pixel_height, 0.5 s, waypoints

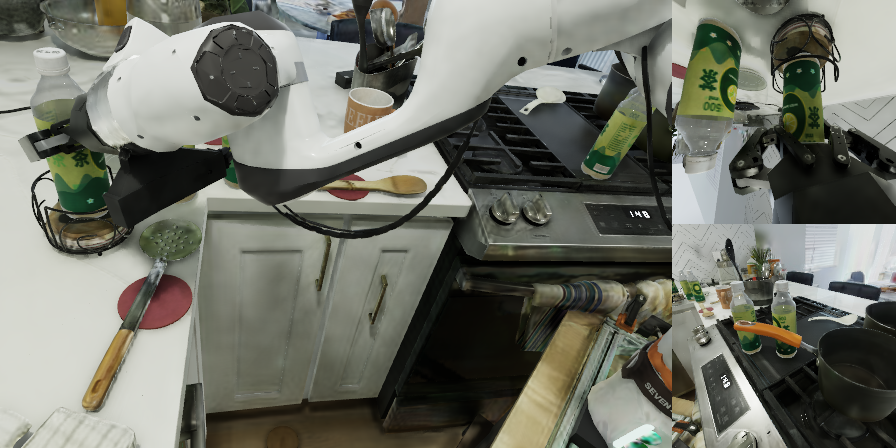R -293 309 481, -70 53 47, -56 0 -83, 62. Camera 461, 10 63 77, 99 -15 0

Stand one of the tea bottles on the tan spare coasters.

R071143146500500500467
